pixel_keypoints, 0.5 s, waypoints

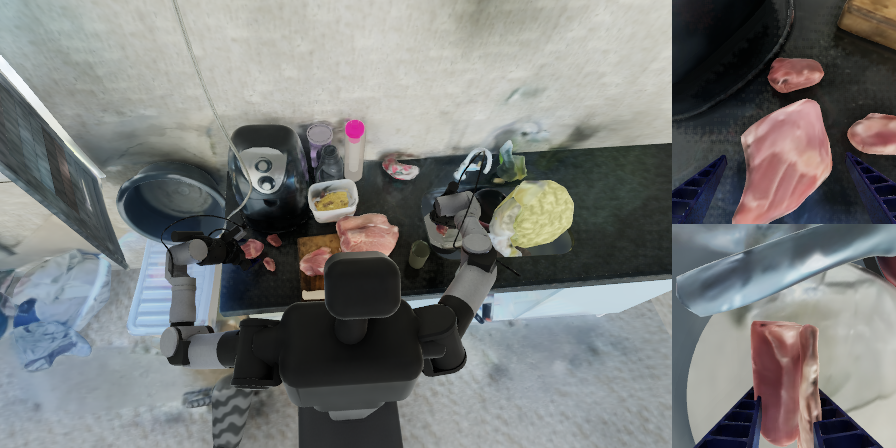R 442 6 1487, 13 20 97, 93 31 -19, 34. L -316 97 1333, 54 -1 84, 62 67 -40, 102. Camera 1222, -1 -51 -86

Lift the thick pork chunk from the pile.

R609494502596499503613507501 L391542502420544514414533490
